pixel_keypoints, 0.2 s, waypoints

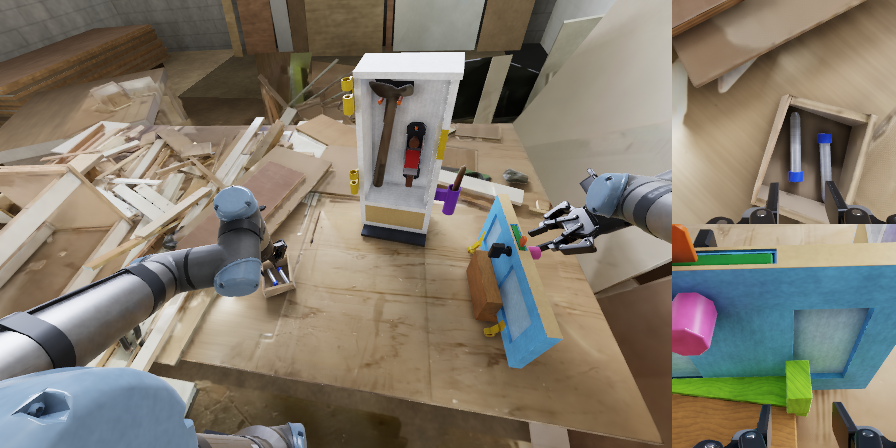R 495 40 677, -62 44 64, 15 -74 65, 45. L -191 124 772, -1 53 85, 84 -46 30, 35. Camera 734, -10 -67 -74

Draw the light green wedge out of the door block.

R740501538688546538681519529 L423538501440561500424572502
